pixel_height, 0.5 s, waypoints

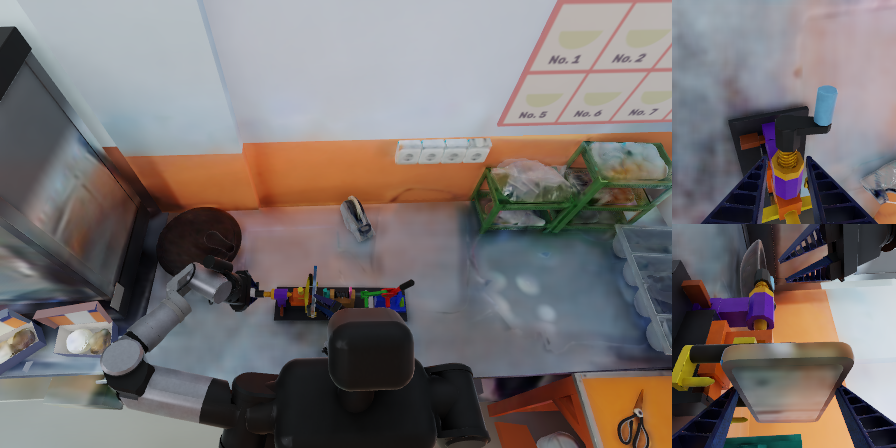R -56 1196 442, -86 -1 51, 2 -100 1, 78. L -258 1184 466, 22 94 26, 1 -27 96, 33. Camera 1320, 1 85 53, 100 -1 0

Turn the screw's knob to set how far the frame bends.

R315303114500500500459 L255293136500500500499
